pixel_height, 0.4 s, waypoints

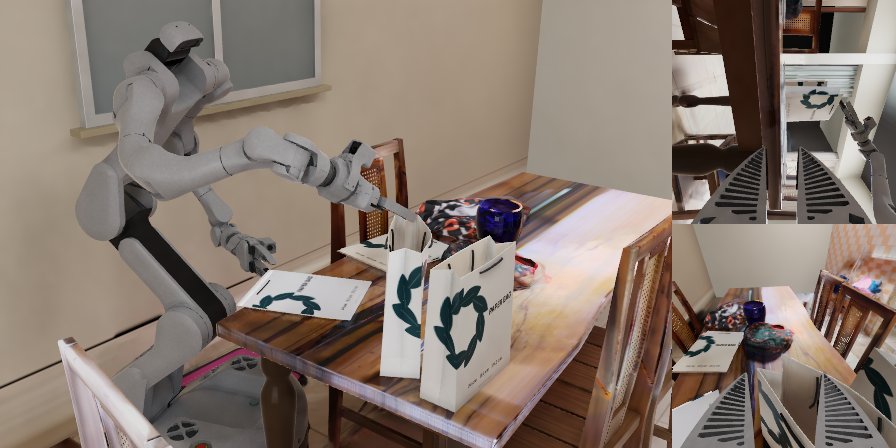R 135 523 1515, 65 53 55, 66 -1 -76, 90. L -189 841 1915, 53 0 -85, 0 -100 0, 39. Camera 845, 0 34 94, 100 0 0

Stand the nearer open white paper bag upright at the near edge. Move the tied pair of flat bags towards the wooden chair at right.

R395230279500500501497 L279274006500500500498
